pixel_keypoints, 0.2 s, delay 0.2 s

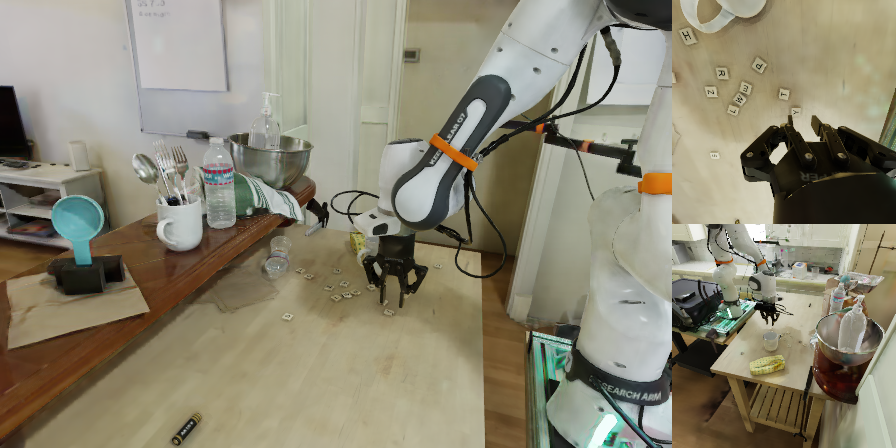R 123 165 885, -2 93 37, 92 16 -36, 39. Camera 517, 4 -93 -37

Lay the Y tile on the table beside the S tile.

R558535504539604505568614504
